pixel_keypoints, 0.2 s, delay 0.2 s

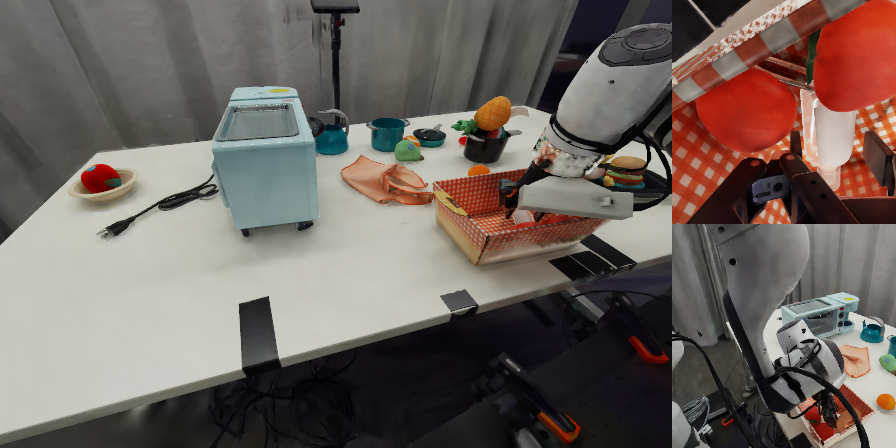R 399 -19 582, 19 52 83, -94 -15 31, 50. Camera 382, -2 -79 -61

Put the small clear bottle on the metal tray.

R711431500693488511677486490
